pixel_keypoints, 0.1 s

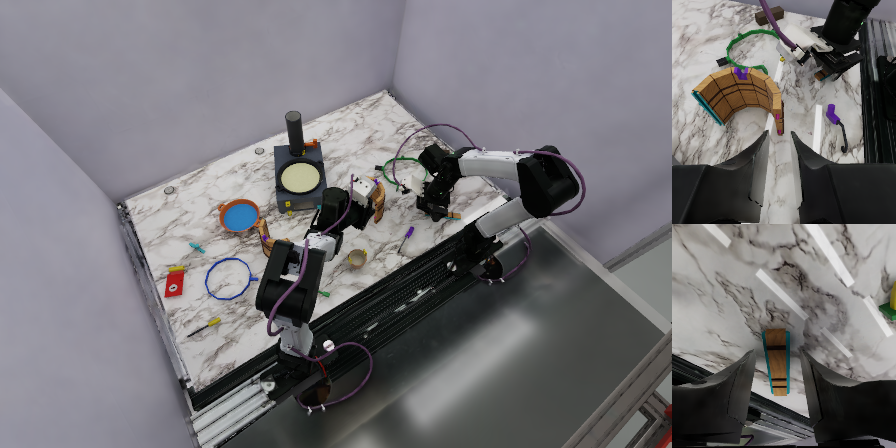R 320 -43 1120, -20 50 84, 16 -83 53, 52. L 99 -48 995, 69 -44 58, 72 55 -43, 24. Camera 940, 0 -53 -85

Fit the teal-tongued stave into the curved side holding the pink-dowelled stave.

R614450500596497497596467502 L506503500540483498527469502
